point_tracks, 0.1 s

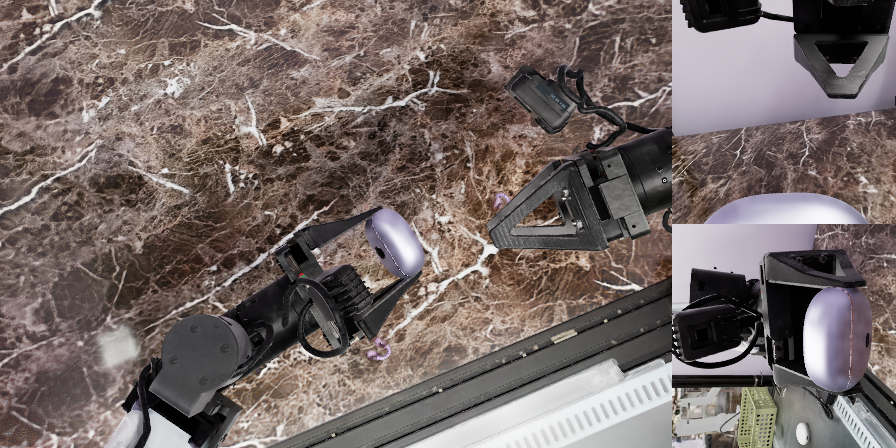R 135 4 494, -90 37 24, 21 -12 97, 44. L 47 20 553, 84 -53 8, 53 85 4, 64. Camera 753, 0 -19 -98
0: (659.2, 170.2, 0.465)
1: (508.1, 234.4, 0.463)
2: (503.3, 224.0, 0.525)
10: (274.8, 319.3, 0.544)
11: (413.8, 286.1, 0.555)
12: (364.1, 206.3, 0.551)

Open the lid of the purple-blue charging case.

0: (626.3, 149.1, 0.467)
1: (472.5, 216.2, 0.491)
2: (485.6, 201.7, 0.548)
10: (253.8, 287.9, 0.559)
11: (387.8, 256.2, 0.575)
12: (343.5, 182.4, 0.571)
